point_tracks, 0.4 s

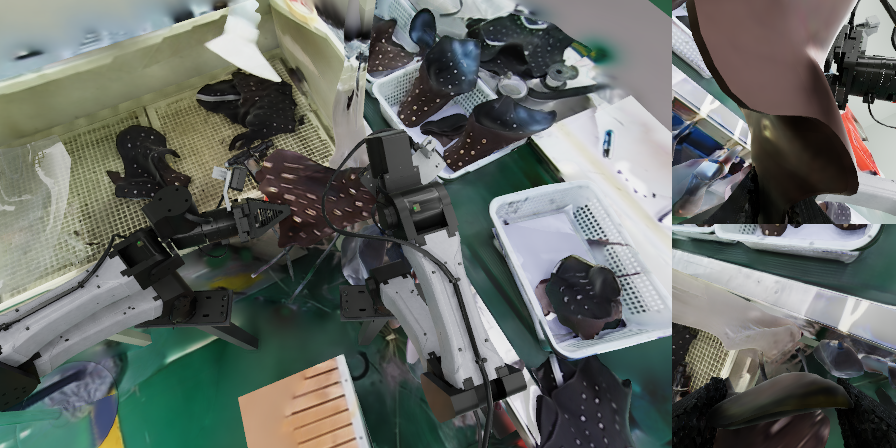R 106 -86 686, 10 -30 95, 69 71 15, 67. L -98 -26 659, 94 -23 26, 31 20 -93, 17. Camera 880, 0 -42 -91
0: (394.0, 192.8, 0.572)
1: (375.3, 163.2, 0.679)
2: (404.9, 195.8, 0.692)
10: (217.9, 225.1, 0.628)
11: (285.2, 211.7, 0.642)
12: (281.9, 208.5, 0.676)

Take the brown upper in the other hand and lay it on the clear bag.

0: (394.0, 192.9, 0.572)
1: (370.4, 158.3, 0.677)
2: (409.7, 200.6, 0.694)
10: (217.5, 224.9, 0.627)
11: (283.9, 210.1, 0.650)
12: (282.0, 208.4, 0.669)
